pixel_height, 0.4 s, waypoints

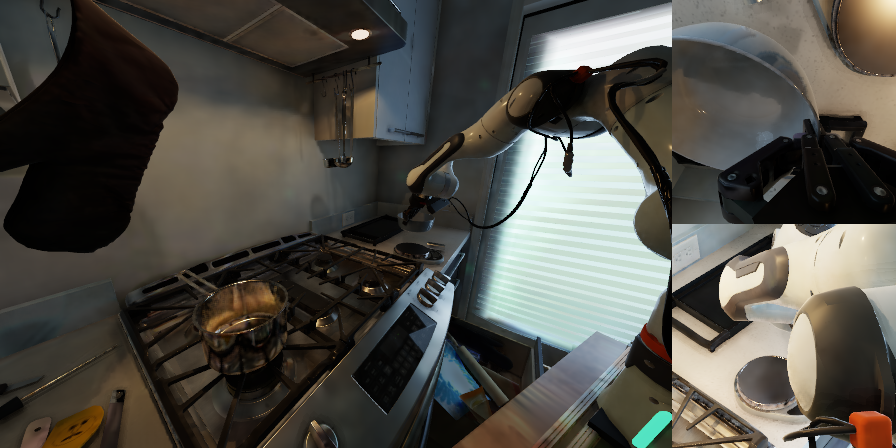R 336 299 1039, -22 88 42, -73 14 -67, 6. Camera 426, 0 29 96, 100 0 0

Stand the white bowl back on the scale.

R402231126498503501494
